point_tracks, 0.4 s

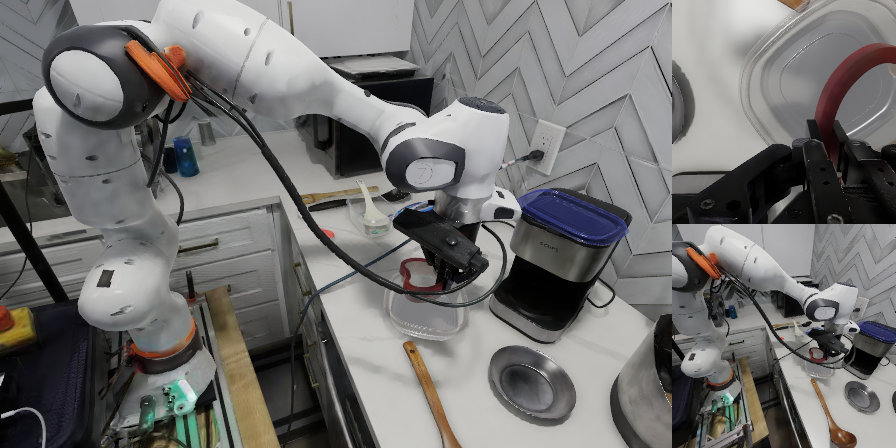R 211 115 666, 2 82 58, -62 -44 65, 11. Camera 582, -2 -82 -57
0: (454.8, 233.9, 0.597)
1: (450.5, 287.5, 0.656)
2: (437.3, 278.6, 0.676)

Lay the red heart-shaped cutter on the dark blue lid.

0: (453.5, 234.6, 0.596)
1: (447.2, 286.8, 0.658)
2: (438.7, 281.2, 0.671)
